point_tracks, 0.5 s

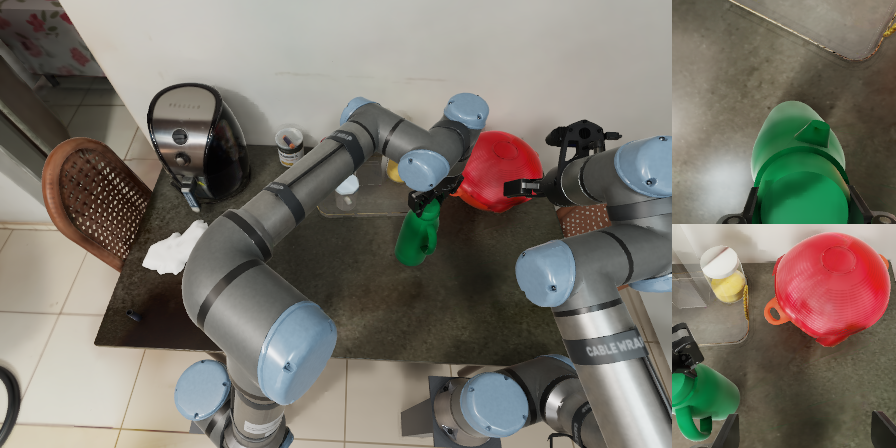R 400 -63 750, 2 3 100, 100 4 -2, 88. L 230 -40 907, -1 52 85, 88 -41 25, 59. Camera 1035, 0 -52 -85
0: (565.5, 185.5, 0.631)
1: (503.6, 192.3, 0.752)
2: (556.3, 194.2, 0.749)
10: (440.2, 177.5, 0.804)
11: (440.8, 201.6, 0.917)
12: (415.0, 214.1, 0.897)

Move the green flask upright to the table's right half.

10: (459.4, 188.4, 0.799)
11: (451.0, 214.1, 0.907)
12: (439.0, 221.2, 0.896)
